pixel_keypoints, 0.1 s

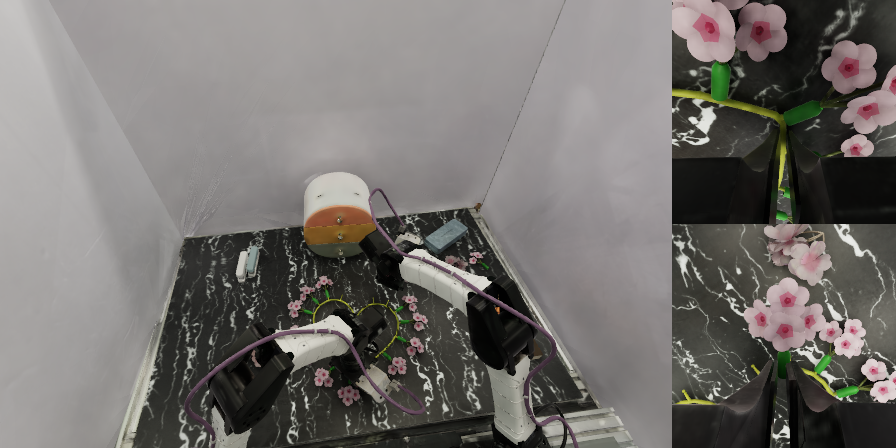R 165 166 941, 29 15 95, 88 36 -32, 9. L 26 382 849, 13 75 65, -68 54 -49, 5. Camera 892, -3 -70 -72

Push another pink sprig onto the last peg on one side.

R548597537552591530558594532 L504682501507719502511712497
